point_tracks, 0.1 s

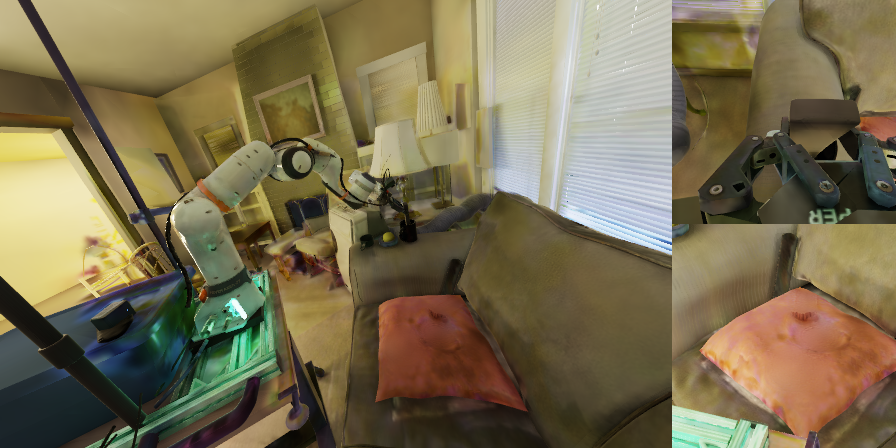R 372 -68 1046, 84 54 6, -18 38 -91, 54. Camera 797, -25 -91 -34
0: (387.3, 198.9, 1.039)
1: (405.0, 209.0, 1.079)
2: (407.0, 213.5, 1.012)

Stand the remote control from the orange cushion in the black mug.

0: (387.4, 198.8, 1.037)
1: (404.6, 208.2, 1.092)
2: (407.4, 214.7, 0.996)
